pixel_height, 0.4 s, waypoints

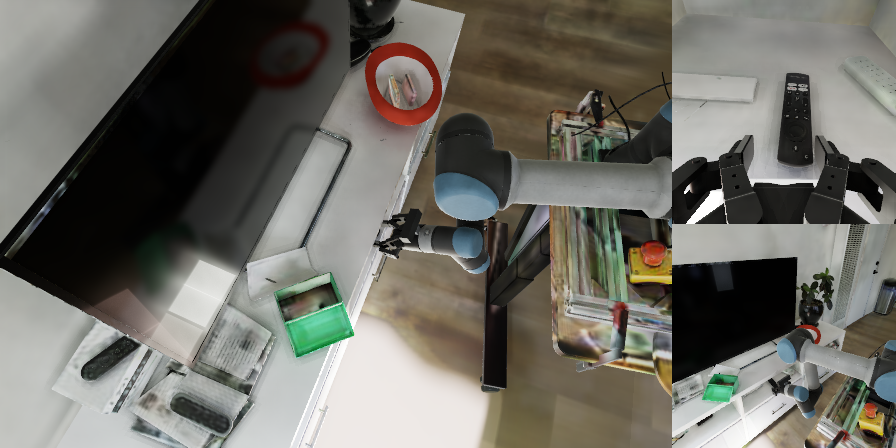R 109 1168 552, -75 56 36, 39 -7 92, 55. Camera 1215, -1 89 45, 100 2 0

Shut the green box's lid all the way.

R385264107564460507486
